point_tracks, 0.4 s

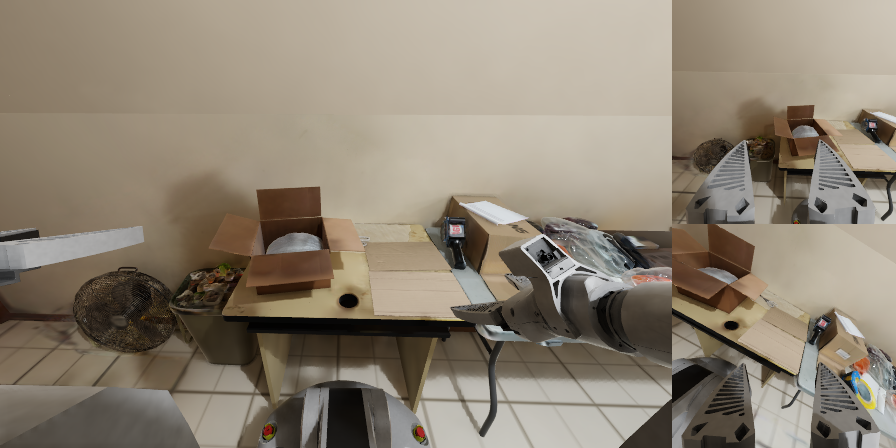R 290 140 484, -1 20 98, 88 -47 10, 119. L -311 15 302, -1 -13 99, 100 -2 0, 119. Base. Head 0 27. Camera 570, 0 -89 -46
0: (531.3, 302.1, 0.367)
1: (454.0, 313.1, 0.477)
2: (511.9, 277.7, 0.491)
10: (-81.4, 264.3, 0.183)
11: (139.1, 235.1, 0.303)
12: (25.4, 237.0, 0.302)
base: (0.000, 0.000, 0.000)
head: (0.000, 0.477)

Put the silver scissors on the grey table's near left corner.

0: (531.3, 302.2, 0.366)
1: (454.0, 313.1, 0.477)
2: (511.8, 277.8, 0.491)
10: (-82.0, 264.4, 0.183)
11: (138.9, 235.2, 0.302)
12: (25.1, 237.1, 0.302)
base: (0.019, 0.000, -0.001)
